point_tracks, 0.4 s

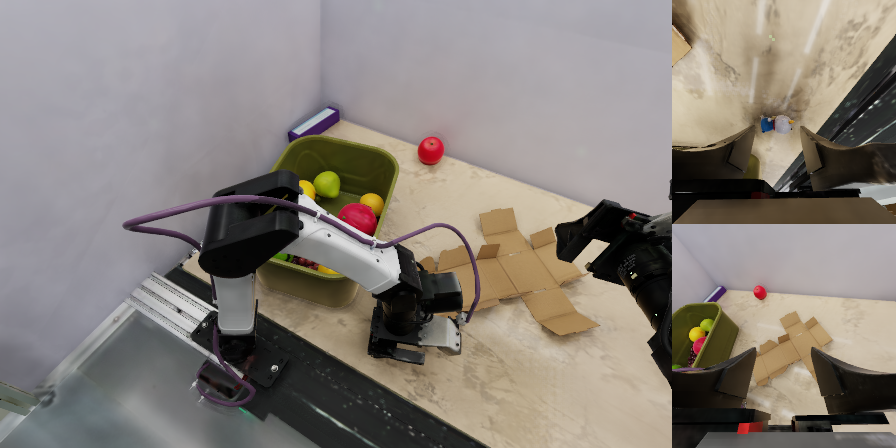R 388 18 552, 15 -60 79, 96 27 3, 86. L 92 231 737, 13 64 76, -22 76 -61, 65. Camera 741, 1 -63 -78
0: (630.6, 294.9, 0.457)
1: (558.6, 226.1, 0.550)
2: (624.3, 245.1, 0.553)
10: (379.4, 310.7, 0.646)
11: (378.5, 358.6, 0.711)
12: (384.3, 318.5, 0.763)

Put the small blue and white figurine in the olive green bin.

0: (630.6, 294.9, 0.457)
1: (558.6, 226.0, 0.550)
2: (624.3, 245.0, 0.553)
10: (382.1, 311.4, 0.646)
11: (383.3, 357.4, 0.713)
12: (387.8, 320.0, 0.761)
